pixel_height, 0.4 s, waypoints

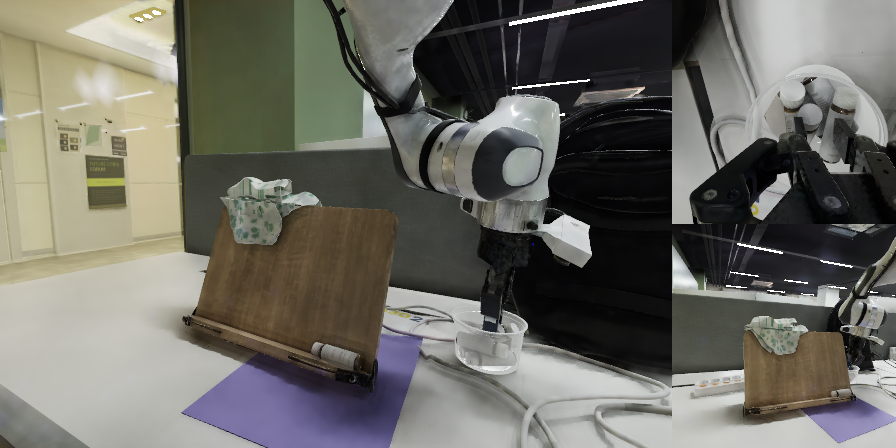R 266 224 526, 4 98 19, -58 18 -80, 31. Camera 298, 0 12 99, 100 -2 0

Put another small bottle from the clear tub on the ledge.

R493327062500501499501
